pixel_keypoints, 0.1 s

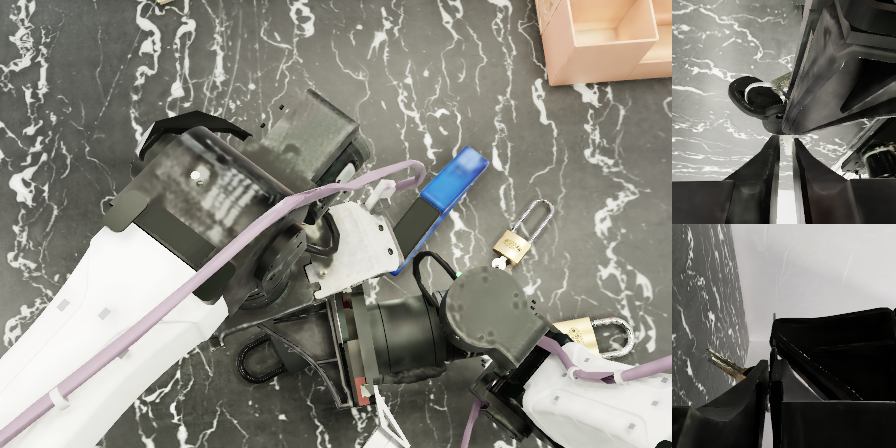R -66 77 610, -98 18 -2, -2 -25 -97, 4. L -95 68 603, -3 26 97, 36 90 -23, 6. Camera 750, 1 -24 -97

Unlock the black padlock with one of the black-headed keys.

R563600496420641491417636498 L359584499388640501380606498
